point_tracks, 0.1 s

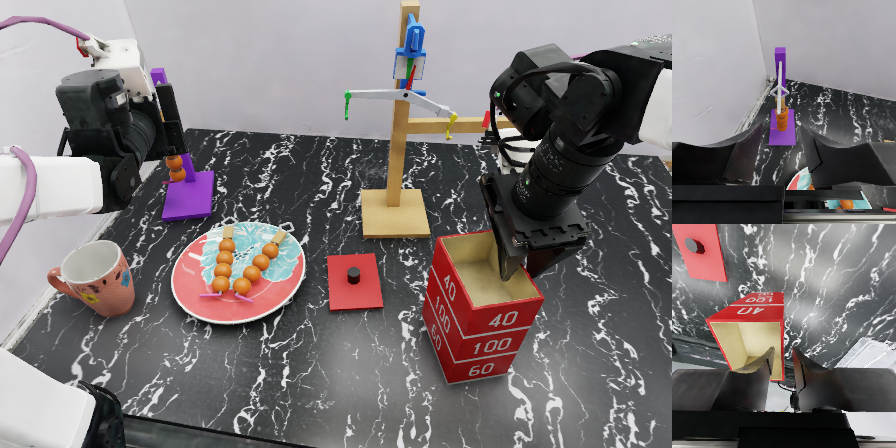R 216 46 510, -2 50 86, 99 -13 10, 31. L -285 -147 673, -15 -55 82, 99 -13 10, 61. Camera 552, -2 -73 -68
0: (567.2, 209.4, 0.407)
1: (497.8, 266.2, 0.508)
2: (538.2, 260.2, 0.513)
10: (136.1, 163.3, 0.575)
11: (180.2, 127.4, 0.677)
12: (127.0, 132.8, 0.669)

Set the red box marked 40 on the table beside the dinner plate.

0: (568.2, 214.0, 0.405)
1: (497.6, 267.6, 0.508)
2: (537.2, 261.4, 0.513)
10: (136.1, 163.3, 0.575)
11: (180.6, 127.4, 0.678)
12: (126.7, 132.9, 0.670)
